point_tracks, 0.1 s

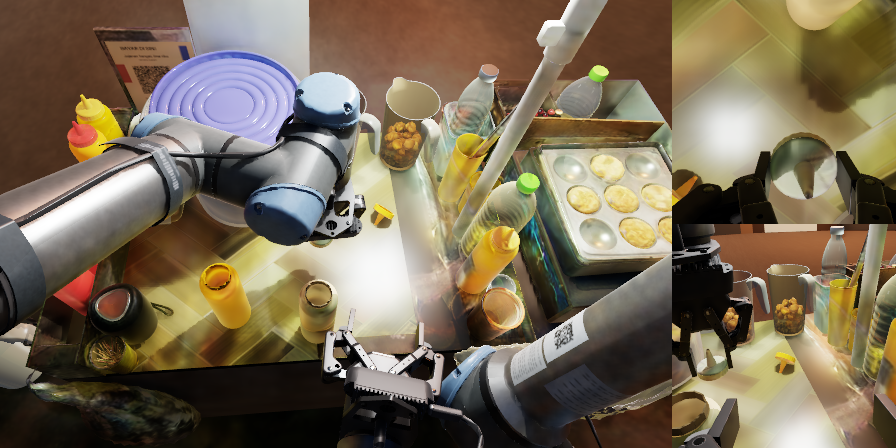R 69 130 579, 17 -63 75, 98 19 -6, 88. L -27 16 740, -6 51 86, -99 9 -12, 46. Camera 766, 5 -50 -86
0: (377.7, 402.2, 0.489)
1: (347.6, 310.9, 0.583)
2: (425.1, 326.8, 0.576)
10: (322.6, 193.8, 0.636)
11: (301.8, 234.6, 0.736)
12: (339.3, 231.2, 0.743)

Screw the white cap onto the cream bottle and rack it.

0: (340.0, 430.9, 0.504)
1: (311.4, 338.4, 0.596)
2: (387.3, 349.6, 0.592)
10: (320.3, 198.9, 0.558)
11: (310.3, 242.4, 0.660)
12: (326.8, 240.9, 0.663)
